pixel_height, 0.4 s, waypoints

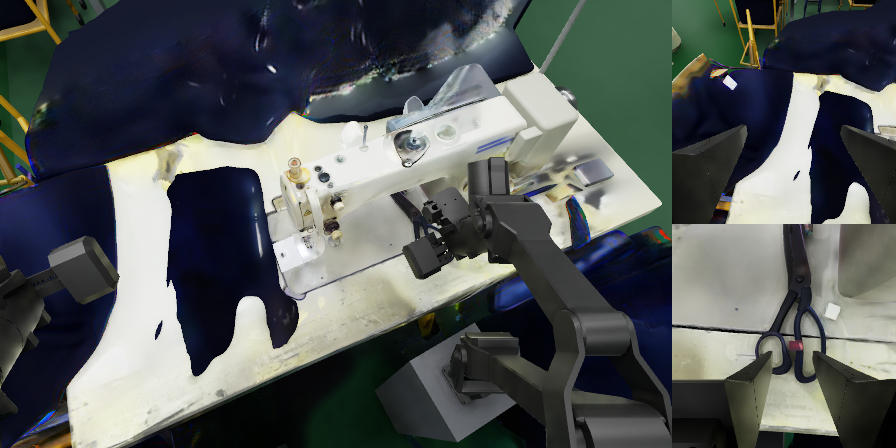R 193 676 297, -17 94 30, 88 1 47, 37. L -350 438 156, -36 65 67, 88 0 47, 86. Camera 718, 0 89 45, 100 0 0

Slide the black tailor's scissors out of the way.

R436249012500499500499 L036274280
